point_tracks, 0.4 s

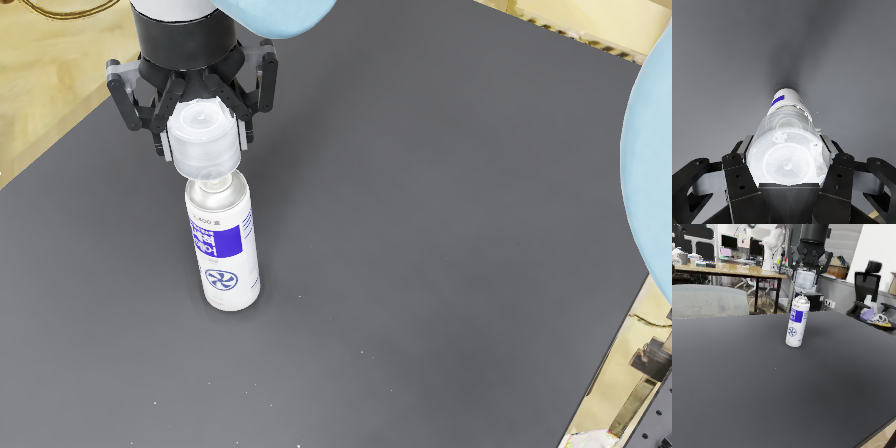R -115 -76 780, 0 62 78, 98 -16 12, 55. Camera 800, 0 -62 -78
0: (186.2, 28.0, 0.686)
1: (161.0, 143.3, 0.775)
2: (246.9, 131.0, 0.784)

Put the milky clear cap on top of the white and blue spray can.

0: (194.5, 51.5, 0.705)
1: (191.5, 158.3, 0.797)
2: (230.5, 152.6, 0.801)
